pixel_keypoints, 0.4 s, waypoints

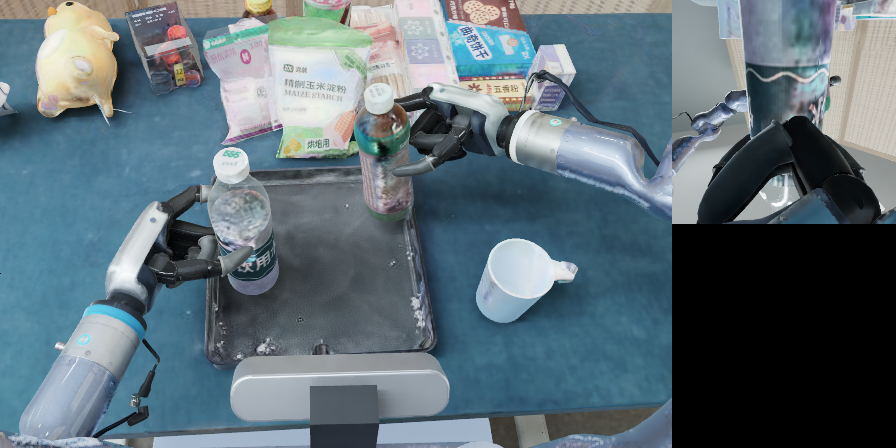R 60 -86 696, -92 34 -19, -39 -75 54, 58, tips -30 87 119, -52 139 133, -39 71 72, -53 67 67, -67 70 56. L -104 4 633, 94 -32 8, -31 -81 49, 54, tips 16 88 123, 36 135 146, 40 64 97, 48 68 75, 62 72 65. Camera 715, 4 -52 -85

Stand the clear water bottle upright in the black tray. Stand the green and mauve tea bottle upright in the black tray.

R599395565528454558515425516t500499501 L313595560412530538418564573t500500500i500500500
